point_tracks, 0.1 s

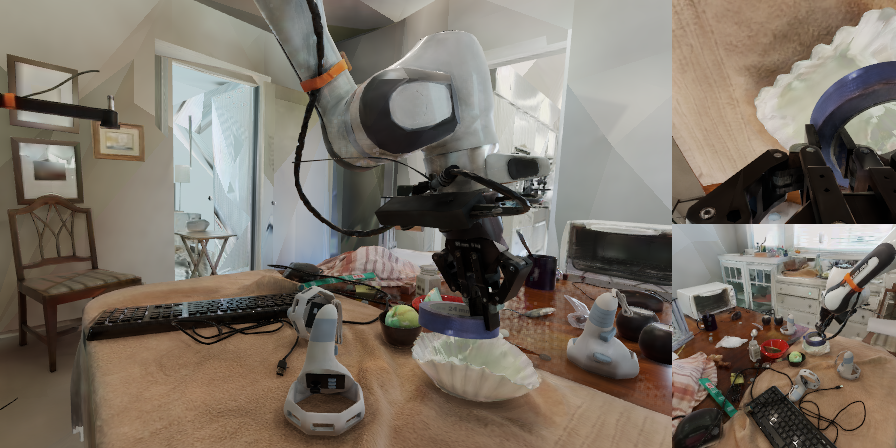R 195 121 442, 20 97 13, -48 -1 88, 17. Camera 267, 3 -100 -9
0: (471.5, 227.9, 0.426)
1: (498.3, 320.8, 0.425)
2: (473.6, 313.5, 0.458)

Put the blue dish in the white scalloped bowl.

0: (485.9, 224.6, 0.415)
1: (509.4, 316.8, 0.424)
2: (495.0, 312.9, 0.441)
